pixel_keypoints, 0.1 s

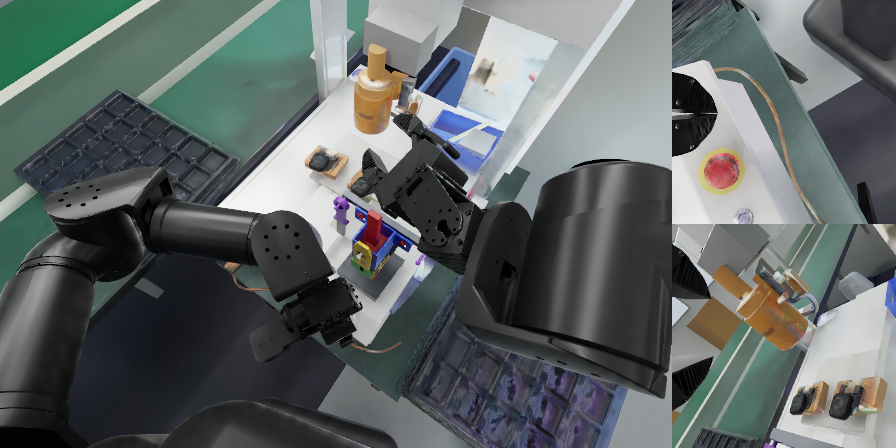R 70 -115 477, -20 -59 78, -64 69 35, 46. L 17 194 684, 18 35 92, -42 -82 40, 0. Camera 711, 0 -44 -90

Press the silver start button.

R584441500568346498533405502 L498636505507639504512653504
